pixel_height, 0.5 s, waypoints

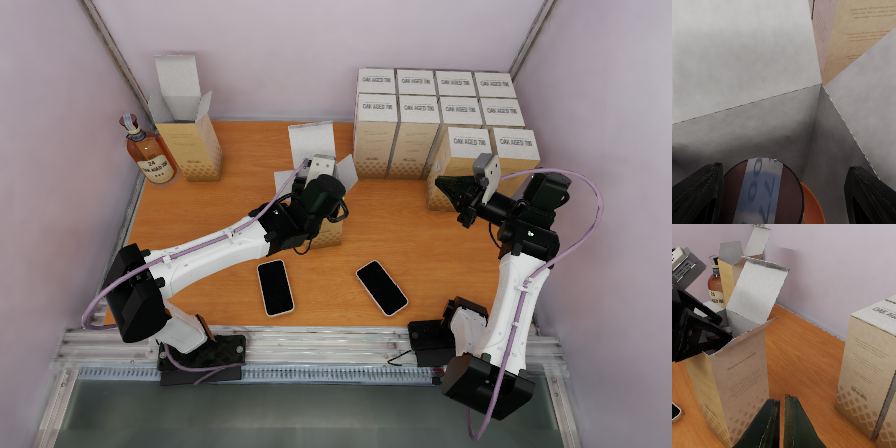R 226 599 430, -77 14 62, 62 1 78, 3. L -19 688 491, 15 46 87, 98 1 -18, 56. Camera 945, 2 87 49, 100 -2 0

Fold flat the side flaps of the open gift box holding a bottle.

R443183346500500500499 L315195286499507500494
